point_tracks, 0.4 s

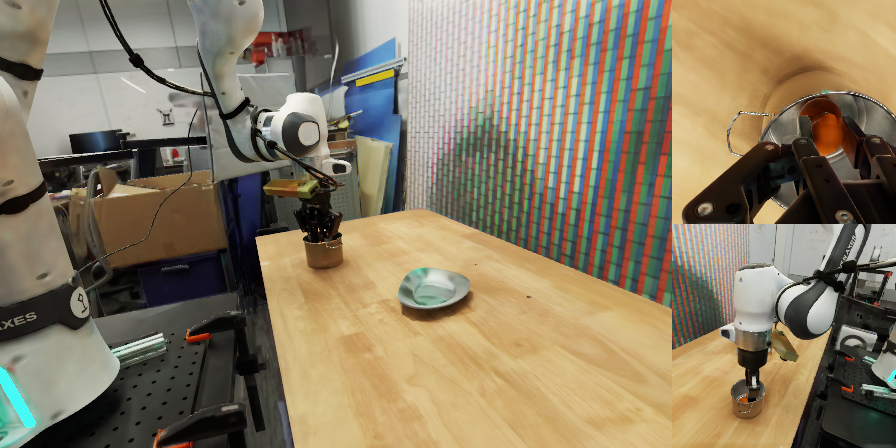R -37 52 863, 9 95 29, -78 -11 61, 23. Camera 334, -10 -96 -28
0: (315.3, 197.4, 0.829)
1: (327.5, 247.0, 0.850)
2: (314.1, 244.4, 0.877)

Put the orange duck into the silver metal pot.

0: (316.6, 197.2, 0.832)
1: (325.7, 245.9, 0.860)
2: (319.4, 244.8, 0.872)
